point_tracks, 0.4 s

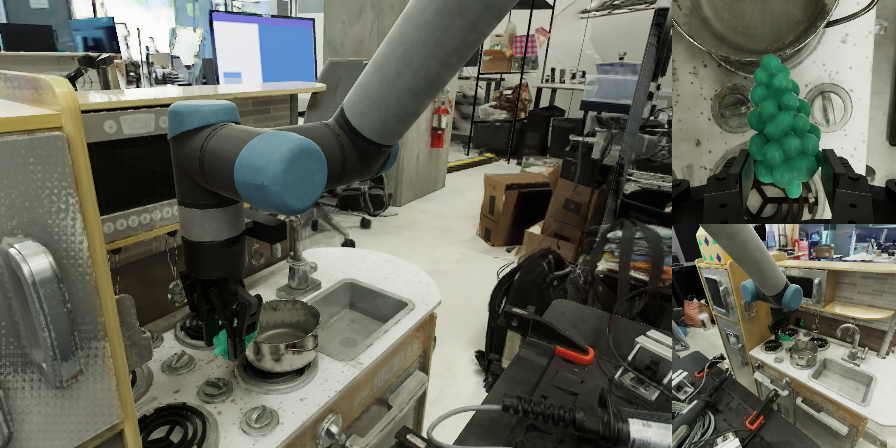R -148 152 584, -1 94 35, 78 23 -58, 41. Camera 478, 2 -93 -36
0: (216.1, 256.7, 0.542)
1: (209.3, 331.3, 0.602)
2: (238.9, 348.7, 0.566)

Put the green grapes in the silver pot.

0: (216.5, 251.3, 0.542)
1: (218.7, 331.6, 0.591)
2: (228.8, 337.5, 0.579)
